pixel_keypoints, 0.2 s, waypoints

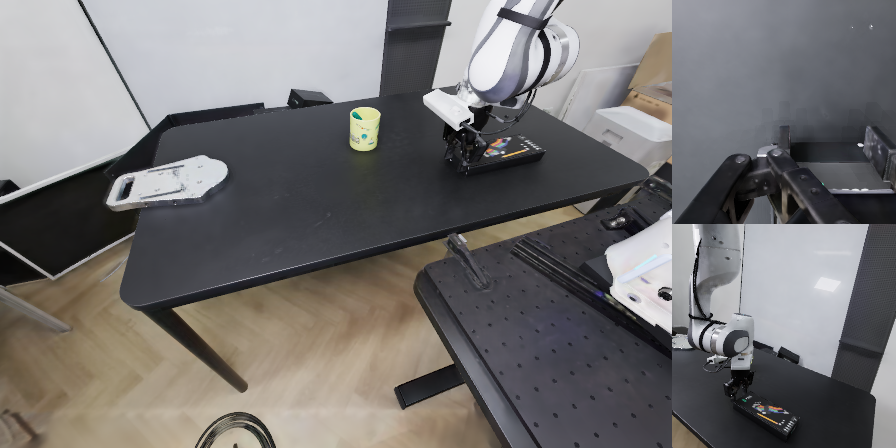R 318 -165 731, 2 67 74, -28 -70 65, 58. Camera 457, -2 -68 -73

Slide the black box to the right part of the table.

R648341522642417516621392521
